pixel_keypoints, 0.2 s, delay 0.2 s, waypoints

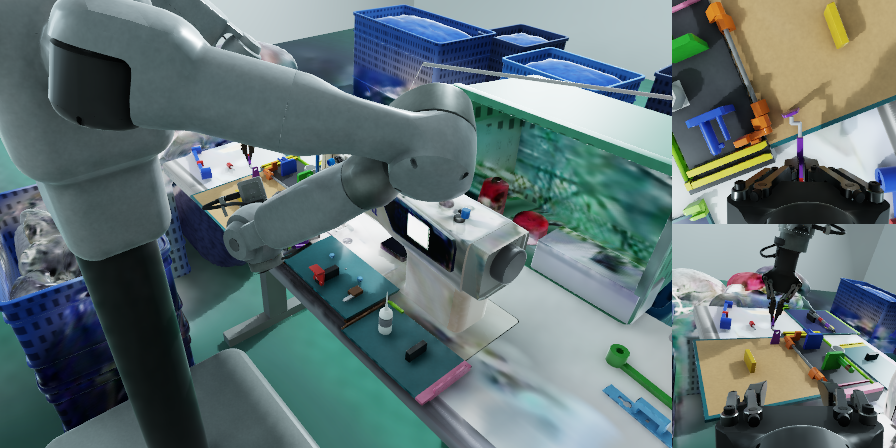R -152 -55 1099, -10 -23 97, 95 -30 3, 58. L -238 -176 1375, -1 82 57, -96 14 -22, 7. Camera 711, 0 -82 -58

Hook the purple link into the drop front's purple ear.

R430479500416471500447456500 L410343497412406498418404497
